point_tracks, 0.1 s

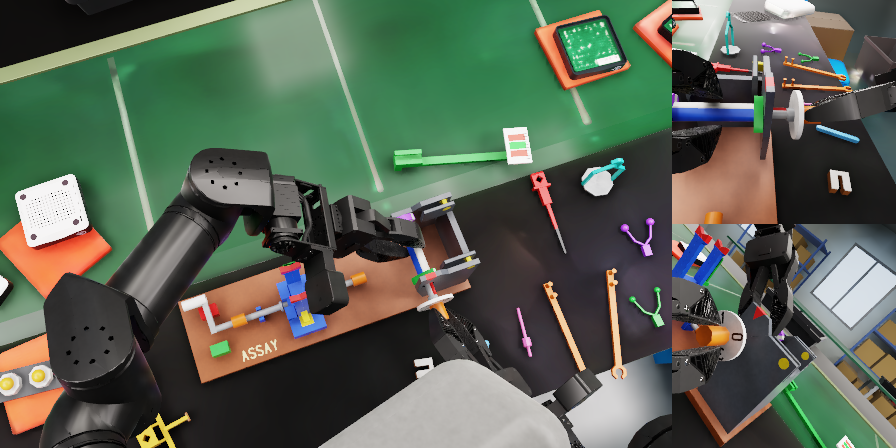R 153 133 1037, -50 -75 42, 67 -3 74, 20. L 113 35 1062, 74 22 64, -66 43 62, 27. Camera 1142, 0 -29 -96
0: (489.3, 384.5, 0.986)
1: (432.8, 316.5, 1.022)
2: (448.1, 313.0, 1.052)
10: (353.7, 230.3, 0.986)
11: (400.5, 253.8, 1.077)
12: (423.2, 241.0, 1.048)

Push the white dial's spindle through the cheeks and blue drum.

0: (487.9, 380.5, 0.987)
1: (434.0, 312.0, 1.028)
2: (444.3, 309.7, 1.047)
10: (353.8, 230.2, 0.986)
11: (400.7, 253.7, 1.076)
12: (423.3, 241.0, 1.048)
